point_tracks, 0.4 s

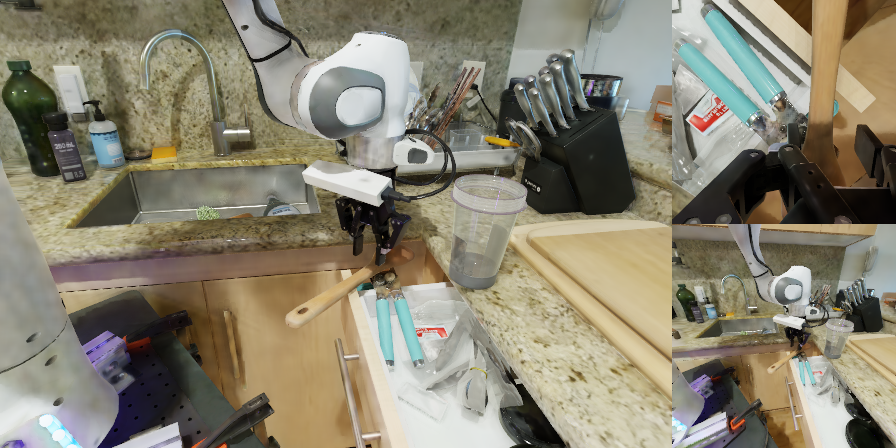R 58 53 669, -1 89 46, -76 -30 58, 46. Camera 359, 1 -89 -46
0: (372.6, 190.8, 0.614)
1: (384.6, 260.7, 0.650)
2: (354.4, 247.7, 0.688)

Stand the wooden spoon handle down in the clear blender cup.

0: (371.2, 204.2, 0.619)
1: (383.0, 272.8, 0.655)
2: (353.1, 258.8, 0.693)
